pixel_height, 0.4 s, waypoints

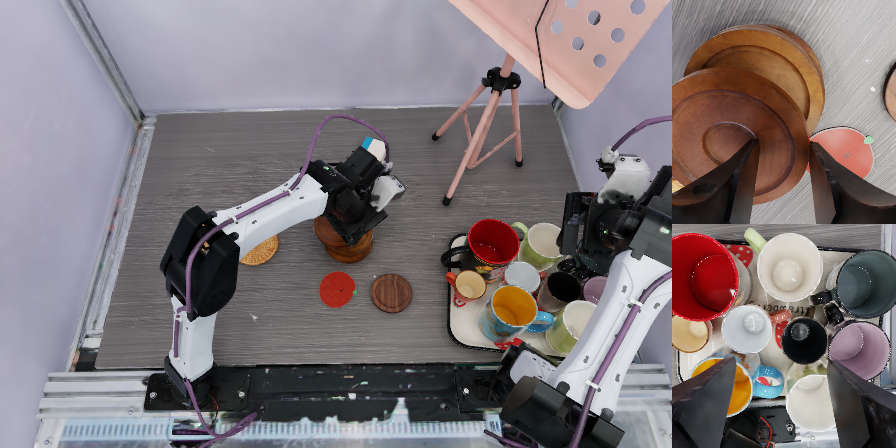R 400 696 367, 5 77 63, 100 -1 -7, 65. L 11 860 477, 28 93 24, 57 4 -82, 37. Camera 951, -2 86 50, 100 2 0

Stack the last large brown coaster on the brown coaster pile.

R582240255500500500501 L359237069501504500486
